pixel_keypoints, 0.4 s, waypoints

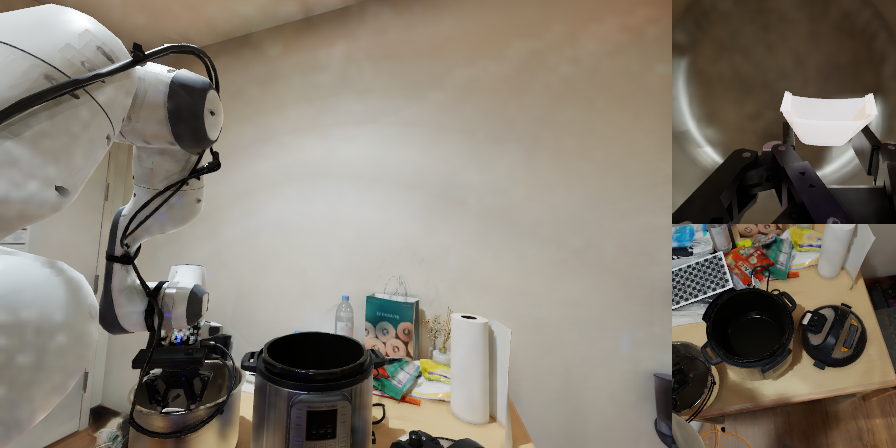R -370 446 629, -4 100 -8, -98 -5 -17, 47. Camera 487, 4 -100 8

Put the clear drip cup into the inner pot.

R349717512351795508338796518
